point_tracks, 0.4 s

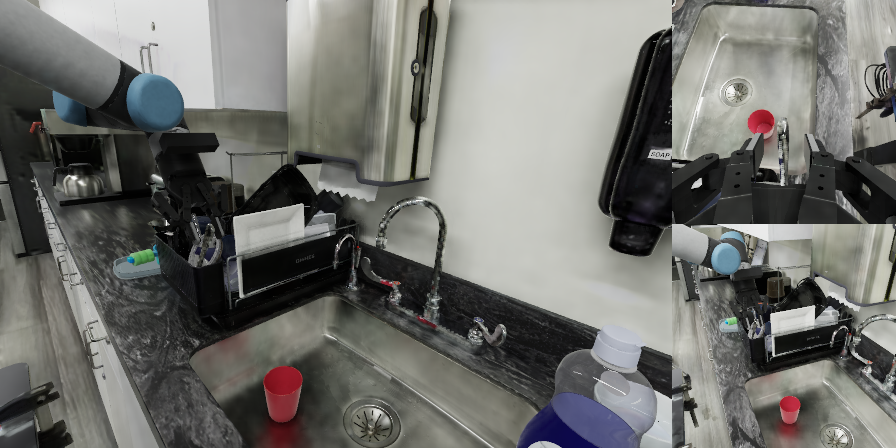R -235 14 597, 40 91 -12, -67 20 -71, 37. Camera 434, 4 -96 -29
0: (183.4, 172.9, 0.612)
1: (220.5, 228.5, 0.618)
2: (190.5, 235.2, 0.577)

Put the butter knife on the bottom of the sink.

0: (184.8, 175.4, 0.611)
1: (212.6, 233.3, 0.603)
2: (202.1, 235.7, 0.589)
